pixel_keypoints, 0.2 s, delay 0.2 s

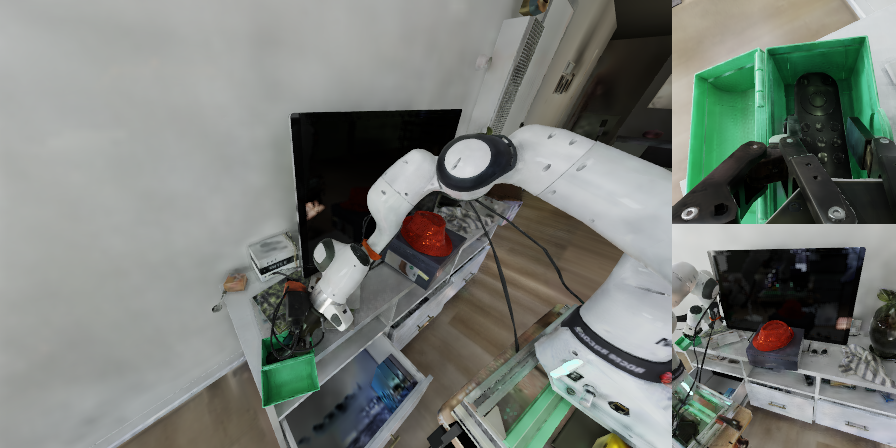R -136 347 593, -58 79 19, -24 -39 89, 39. Camera 1157, 4 -85 -53

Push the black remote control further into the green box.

R476634490452695490452667491
